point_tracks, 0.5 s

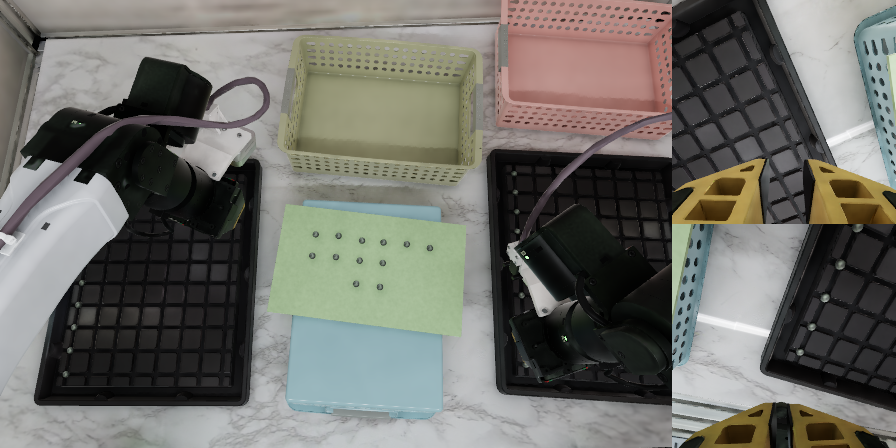R 232 135 538, 1 31 95, 95 -30 9, 7. L -150 -20 600, 13 14 98, 90 40 -17, 18. Camera 694, -1 -32 -95
0: (589.8, 331.1, 0.424)
1: (526.1, 344.6, 0.537)
2: (547.7, 337.1, 0.539)
10: (176.6, 188.1, 0.482)
11: (232.3, 214.0, 0.596)
12: (207.1, 202.6, 0.603)

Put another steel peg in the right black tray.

0: (611.8, 351.8, 0.460)
1: (549.7, 359.5, 0.573)
2: (567.7, 356.8, 0.574)
10: (237.6, 212.9, 0.464)
11: (281.2, 235.7, 0.579)
12: (255.6, 221.7, 0.586)
